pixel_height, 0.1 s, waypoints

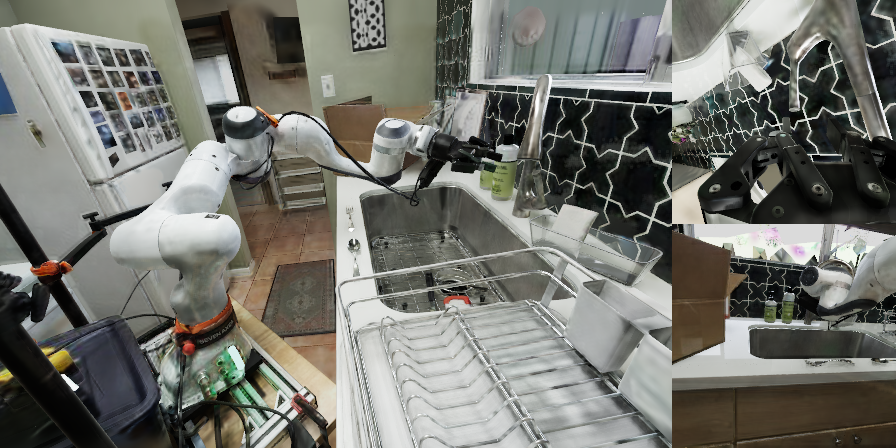R 391 254 781, 77 26 -58, 64 -33 70, 45. Camera 682, -6 44 90, 99 13 0

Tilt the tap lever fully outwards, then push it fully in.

R494163429500500502501
